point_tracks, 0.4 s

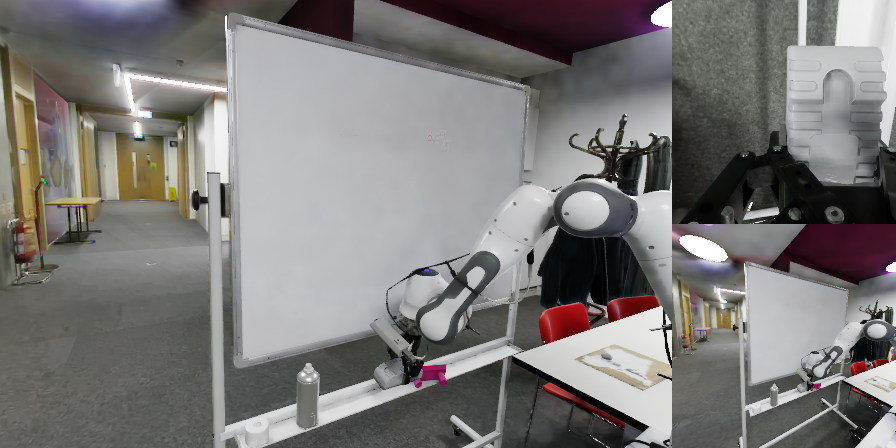R 186 448 1019, -15 94 31, -46 -34 82, 56. Camera 652, 4 -99 -14
0: (407.0, 340.7, 0.983)
1: (406.6, 383.6, 0.988)
2: (391.0, 365.7, 1.051)

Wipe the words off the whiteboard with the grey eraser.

0: (404.0, 344.4, 0.974)
1: (400.1, 382.9, 0.996)
2: (392.4, 374.2, 1.026)
